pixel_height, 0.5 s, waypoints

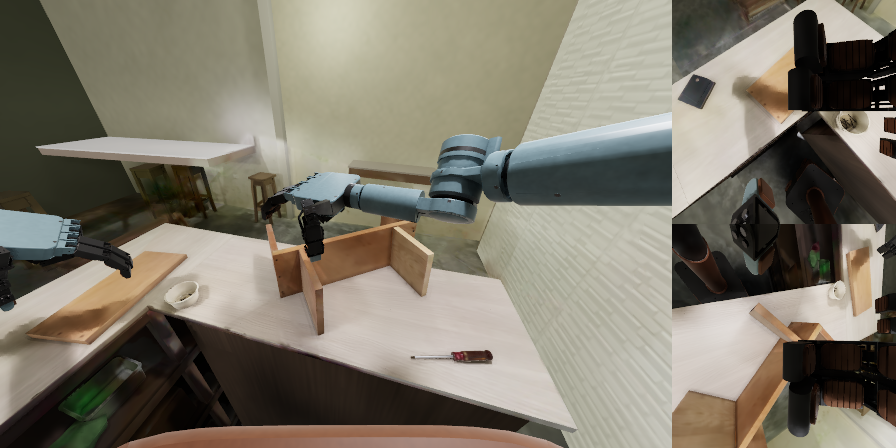R -67 253 381, 0 100 1, 53 1 -85, 141, tips -80 -45 123, -123 -201 95, -99 -215 89, -14 -82 62, 5 -92 53. L -583 330 320, -43 88 -22, 38 39 84, 143, tips -81 48 121, -116 207 91, -91 220 84, -12 82 60, 8 92 54. Base. Camera 561, 0 50 86, 100 0 0

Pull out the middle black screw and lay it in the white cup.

R306237309500500500504t500500500i500500500m500500500r500500500l500500500 L051286232500500500502i500499501m500499501l500500500 B500500500
